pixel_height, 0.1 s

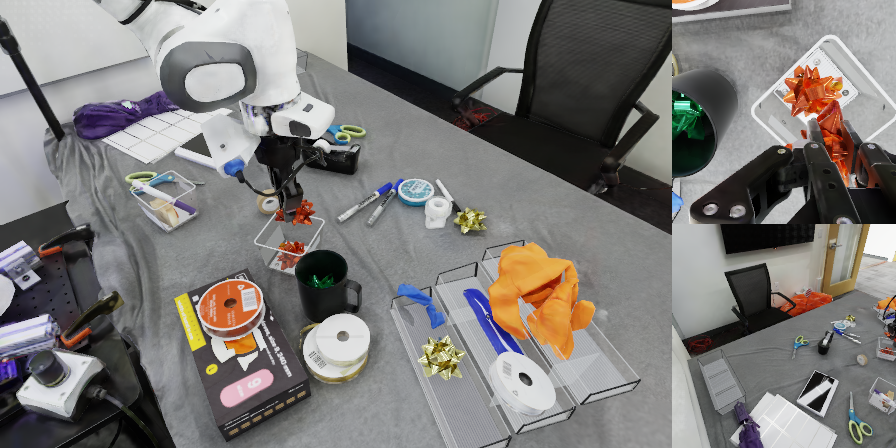R -109 479 566, -1 100 -1, -38 1 92, 19. Camera 609, -4 67 74, 100 5 0

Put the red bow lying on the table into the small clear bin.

R284207137501500499481
